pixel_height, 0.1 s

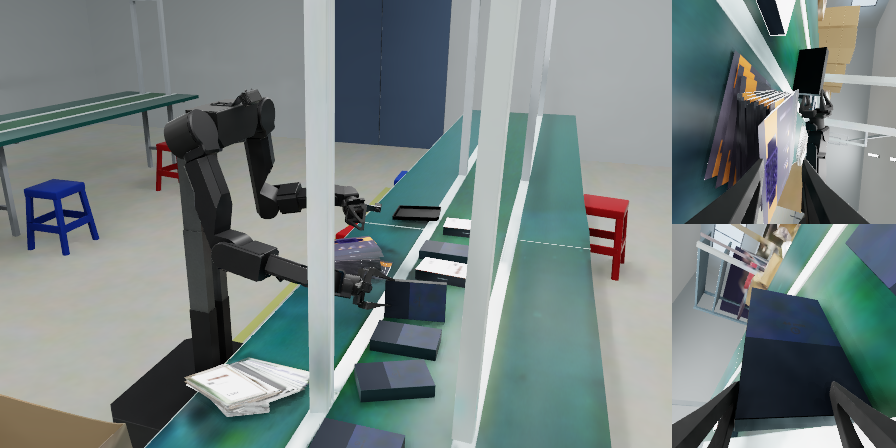R 148 754 1506, 97 23 7, -18 88 -44, 70. L 90 719 1964, 26 31 -91, 8 -95 -30, 29. Camera 832, 0 34 94, 100 0 0

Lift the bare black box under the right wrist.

R385298069497502507499 L362225114500500500501
